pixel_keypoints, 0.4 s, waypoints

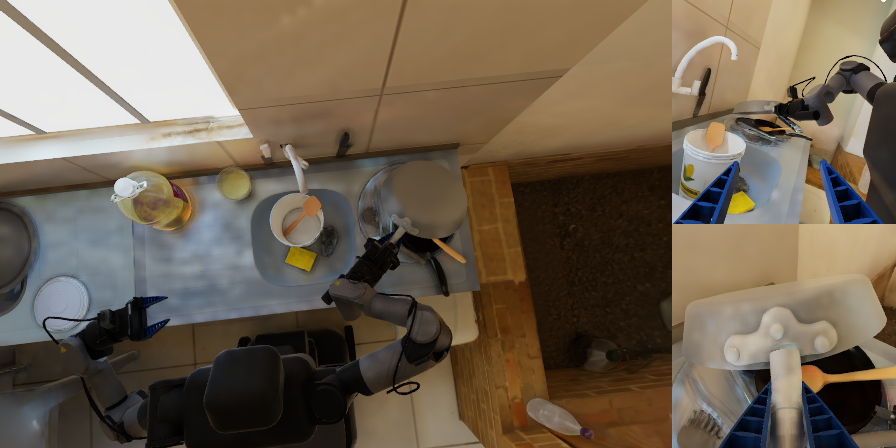R 194 39 1187, 60 -64 48, 76 64 -10, 21. L -485 243 1049, 91 -38 -14, 29 86 -43, 61. Camera 1453, 0 -14 -99

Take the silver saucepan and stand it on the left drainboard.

R524562381544520399549527402 L335624475365625449372592468
